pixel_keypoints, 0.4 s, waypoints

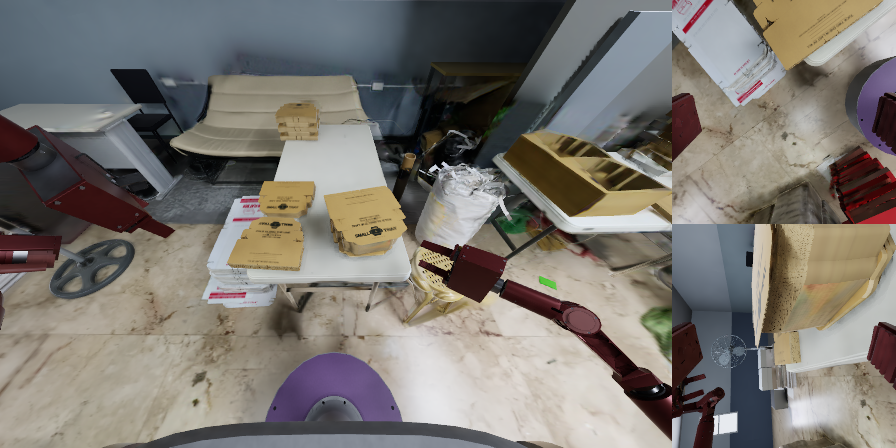R 257 90 542, -75 -33 58, 25 67 70, 92. L -375 -14 381, 0 42 91, 79 56 -26, 92. Camera 637, 1 -63 -77

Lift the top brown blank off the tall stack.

R602575493565516447555549468 L243434500332513500303468500
